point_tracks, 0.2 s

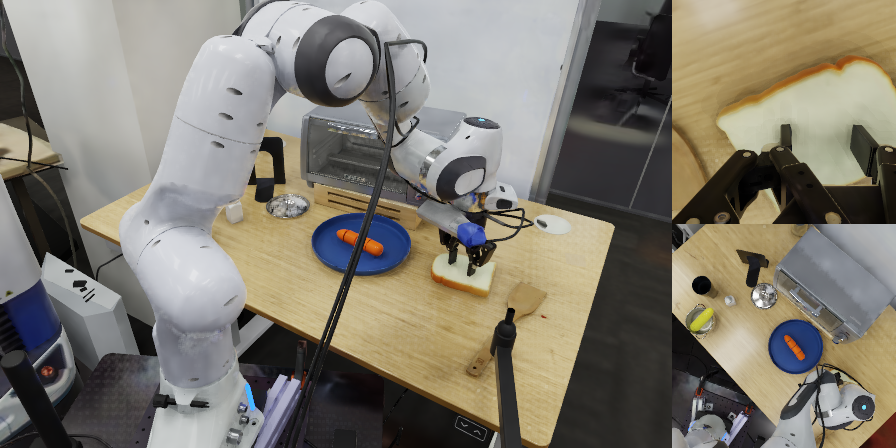R 282 93 1117, 3 82 57, -62 -43 66, 51. Camera 736, 0 -83 -56
0: (468.1, 221.3, 1.049)
1: (474.3, 273.3, 1.094)
2: (449.6, 258.0, 1.140)

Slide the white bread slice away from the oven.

0: (468.6, 226.6, 1.059)
1: (474.7, 277.6, 1.105)
2: (450.4, 262.2, 1.151)
